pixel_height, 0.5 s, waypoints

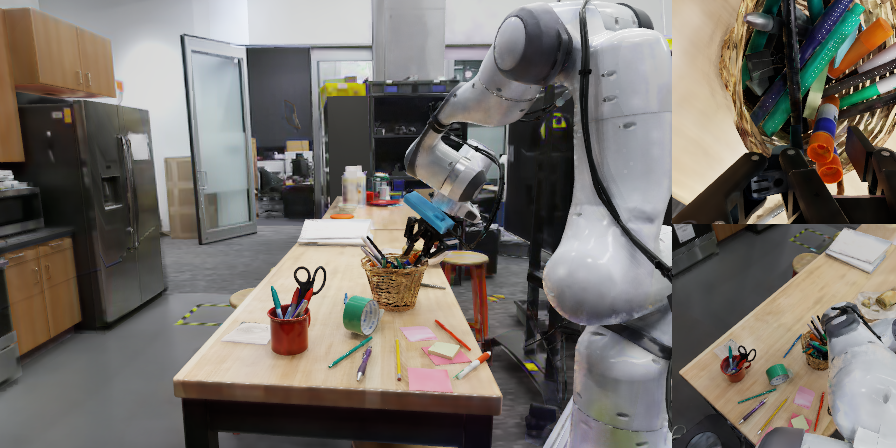R 205 292 1123, -42 86 28, -58 -49 65, 34. Camera 421, 0 18 98, 100 1 0

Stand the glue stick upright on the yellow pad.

R412258124500501501499
